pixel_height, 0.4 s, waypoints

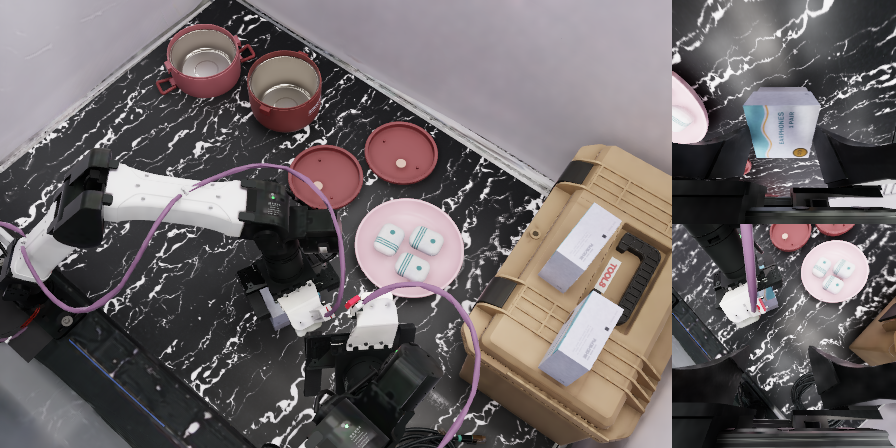R 47 944 271, -15 59 79, 99 9 12, 92. L -53 1062 420, 13 95 -27, -90 0 -44, 88. Camera 1131, 3 89 45, 100 -3 0

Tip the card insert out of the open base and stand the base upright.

R350355187 L278270124500498500495
